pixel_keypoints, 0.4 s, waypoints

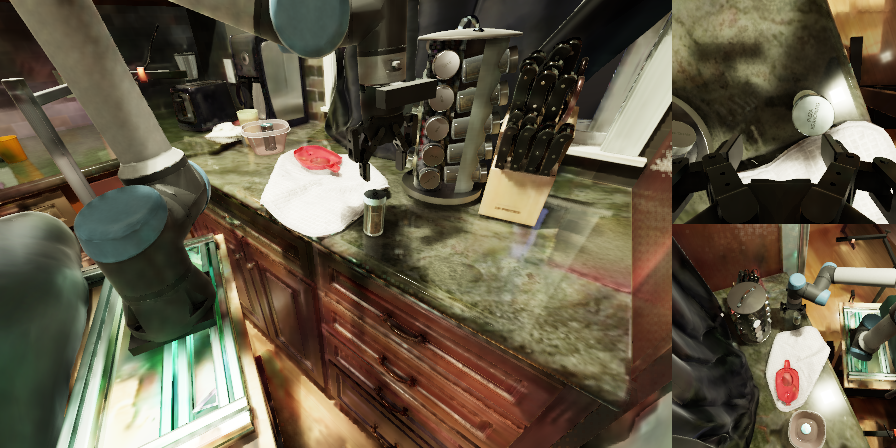R 93 -107 533, 11 82 56, -90 32 -29, 70. Camera 349, -4 -82 -57

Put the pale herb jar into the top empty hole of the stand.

R548337390562425433518431472
